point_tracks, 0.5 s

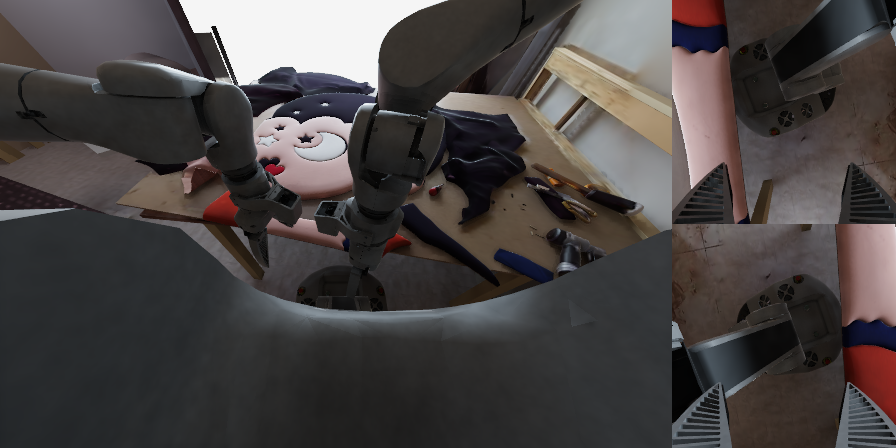R 56 113 477, 0 59 81, 34 -76 56, 119. L -157 52 523, 1 60 80, -34 76 -56, 119. Base. Head 0 54. Camera 557, 0 -60 -80
0: (364.5, 245.4, 0.380)
1: (350.1, 297.1, 0.438)
2: (365.8, 246.6, 0.515)
10: (264.3, 215.2, 0.426)
11: (263.9, 265.9, 0.484)
12: (290.2, 223.8, 0.562)
base: (0.000, 0.000, 0.000)
head: (-0.001, 0.939)

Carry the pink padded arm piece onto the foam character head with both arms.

0: (364.5, 245.4, 0.380)
1: (350.1, 297.2, 0.438)
2: (365.8, 246.6, 0.515)
10: (264.3, 215.2, 0.426)
11: (264.0, 265.9, 0.484)
12: (290.2, 223.7, 0.562)
base: (0.022, 0.009, 0.009)
